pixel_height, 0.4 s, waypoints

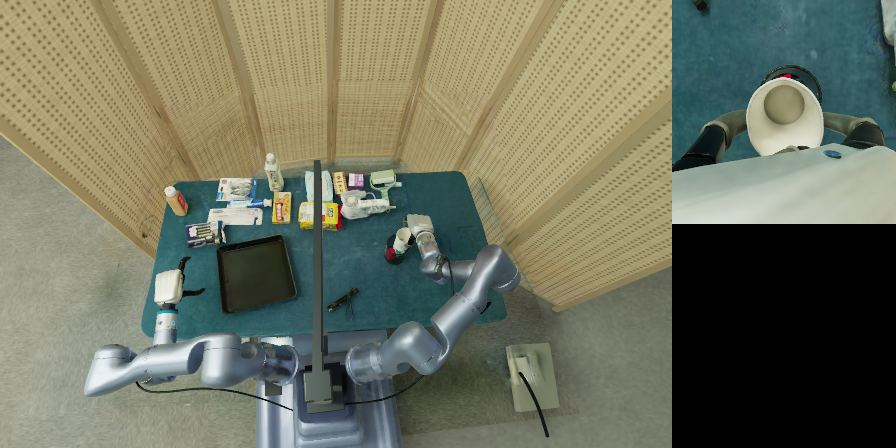R 282 1153 557, -25 97 -3, 0 3 100, 60, tips 1 87 134, -7 139 147, -16 79 90, -33 76 77, -52 81 74. L -464 1120 393, 46 61 64, -40 -51 76, 103, tips 3 53 158, 8 145 159, 23 70 97, 37 78 83, 50 83 70. Camera 1333, 1 88 47, 100 -2 0

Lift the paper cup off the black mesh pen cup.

R406236185500500500496t500500500i500501500
